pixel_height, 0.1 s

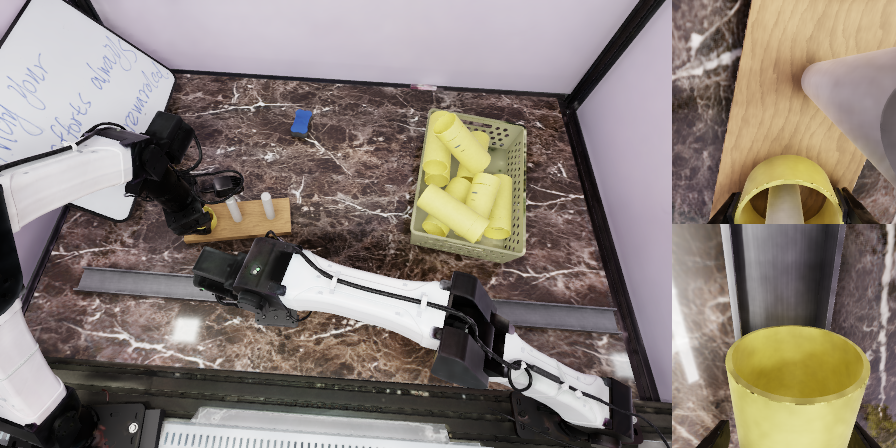R -79 689 210, 2 96 27, 5 -27 96, 64. L -256 693 364, 16 98 6, 41 -1 -91, 51. Camera 724, 2 89 46, 100 -2 0

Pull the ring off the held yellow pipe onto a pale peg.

R284293043500501501501 L202218033501500499521
